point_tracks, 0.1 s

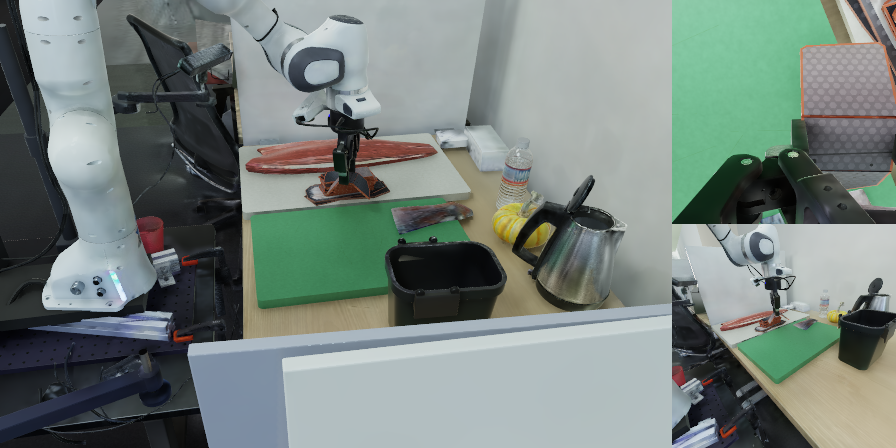R 25 -114 1237, 0 82 57, 29 -55 79, 51. Camera 741, 0 -82 -57
0: (347.5, 126.4, 1.168)
1: (342.8, 182.1, 1.209)
2: (351.2, 167.4, 1.265)

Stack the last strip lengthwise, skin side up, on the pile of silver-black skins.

0: (348.6, 116.9, 1.190)
1: (347.1, 167.9, 1.246)
2: (348.5, 161.5, 1.271)
